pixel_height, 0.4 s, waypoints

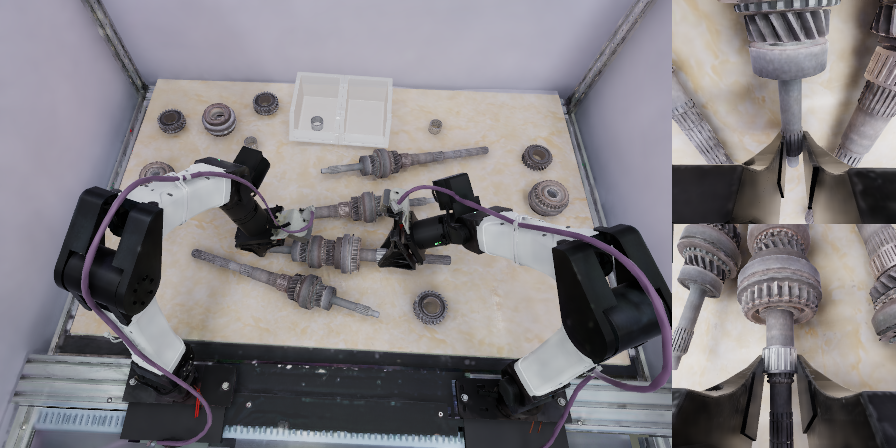R 99 785 337, -86 51 2, 15 23 96, 31. L -152 814 365, 36 92 -12, -12 -8 -99, 17. Camera 840, 0 89 46, 100 0 0

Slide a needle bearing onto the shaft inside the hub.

R371252053504501505489 L264248025500500500483
